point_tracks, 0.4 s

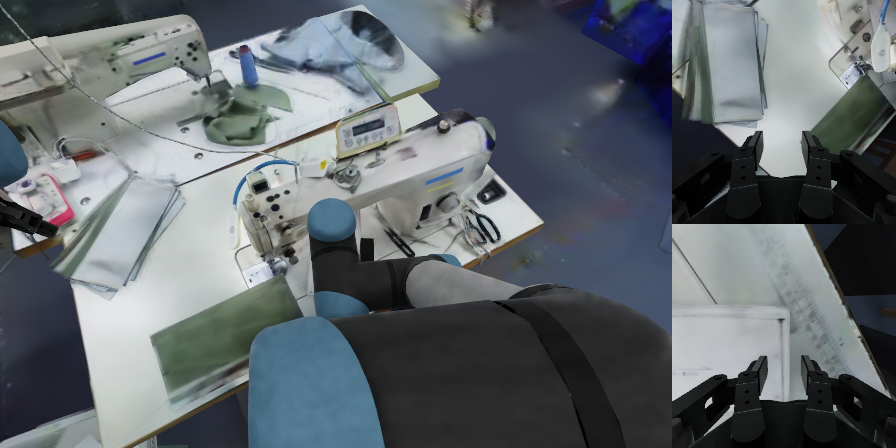R -8 146 843, 0 53 85, -4 85 -53, 34. L -477 5 612, 26 37 89, 94 13 -32, 38. Camera 810, 0 -53 -85
0: (332.1, 266.6, 0.741)
1: (333.0, 279.3, 0.857)
2: (331.8, 302.5, 0.828)
10: (-52.5, 193.4, 0.505)
11: (47.6, 229.3, 0.603)
12: (22.5, 224.6, 0.621)

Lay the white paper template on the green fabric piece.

0: (332.1, 266.7, 0.740)
1: (332.6, 286.7, 0.847)
2: (332.2, 295.3, 0.836)
10: (-52.4, 193.3, 0.505)
11: (47.6, 229.4, 0.603)
12: (22.5, 224.6, 0.621)
